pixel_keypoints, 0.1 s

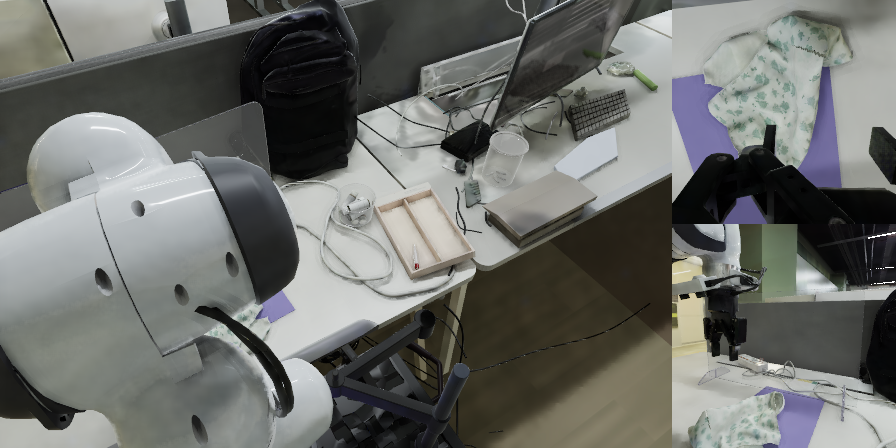R -303 139 913, 3 67 74, -92 30 -24, 71. Camera 981, 0 -67 -75

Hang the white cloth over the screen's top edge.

R335563536372606531331625535
